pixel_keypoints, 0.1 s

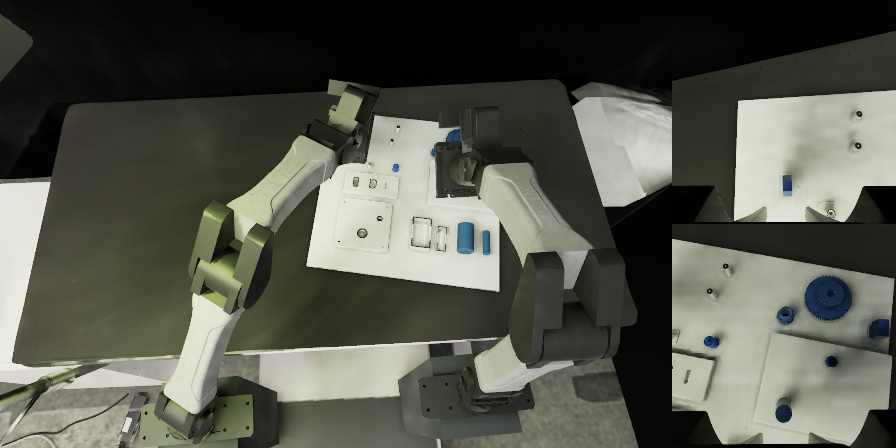R 229 -64 896, -2 -11 99, 100 -6 1, 40. L 29 -153 956, 15 -31 94, 98 19 -9, 33. Camera 877, -1 -40 -92

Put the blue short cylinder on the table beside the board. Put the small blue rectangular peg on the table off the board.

R629454520595451517627449517 L508405518529393516502387516
